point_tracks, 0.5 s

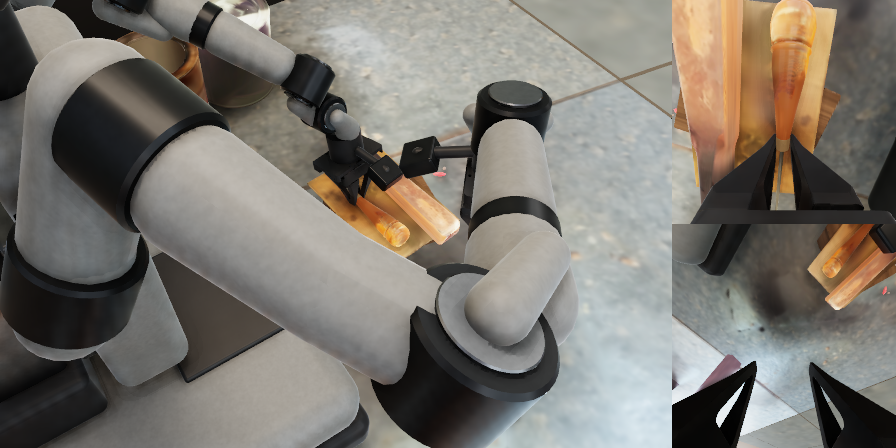R 189 -10 789, 7 63 78, 22 -77 60, 61. L 34 -48 1090, 17 73 66, -73 54 -41, 16. Camera 947, -1 -60 -80
0: (500.5, 146.7, 0.696)
1: (485.1, 241.8, 0.765)
2: (490.3, 192.4, 0.814)
10: (344.3, 138.5, 1.011)
11: (348.1, 201.6, 1.082)
12: (363.3, 190.6, 1.097)

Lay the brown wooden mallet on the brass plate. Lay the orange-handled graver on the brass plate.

0: (500.4, 146.6, 0.696)
1: (485.1, 242.0, 0.765)
2: (490.3, 192.2, 0.814)
10: (344.7, 138.7, 1.013)
11: (343.9, 205.1, 1.080)
12: (369.0, 186.8, 1.104)
